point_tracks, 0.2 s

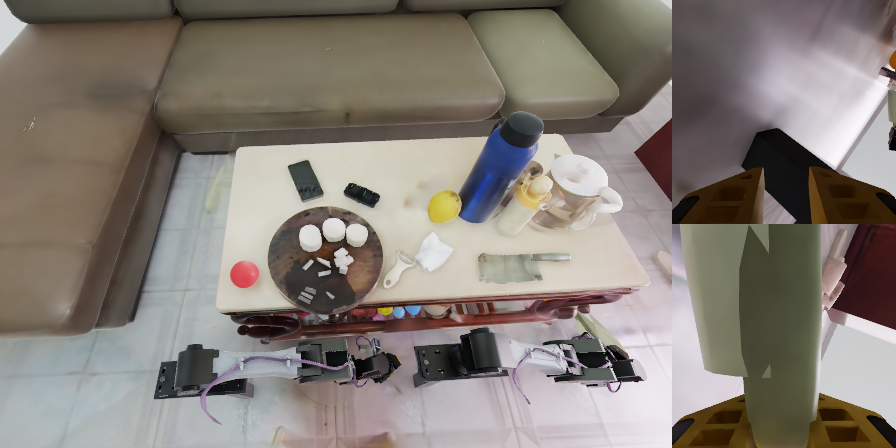R 929 432 1062, 78 -12 61, 28 -81 -52, 16. L 210 499 1123, 78 18 60, 48 -78 -39, 19. Camera 1290, 0 -53 -85
0: (605.3, 367.8, 0.988)
1: (611.1, 356.9, 1.071)
2: (619.1, 350.4, 1.052)
10: (371.3, 368.7, 1.051)
11: (398.6, 362.2, 1.116)
12: (392.5, 369.0, 1.131)

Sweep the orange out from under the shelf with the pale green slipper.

0: (604.0, 367.9, 0.990)
1: (610.8, 355.2, 1.070)
2: (615.4, 351.7, 1.059)
10: (371.3, 368.7, 1.051)
11: (398.6, 362.2, 1.116)
12: (392.5, 368.9, 1.131)
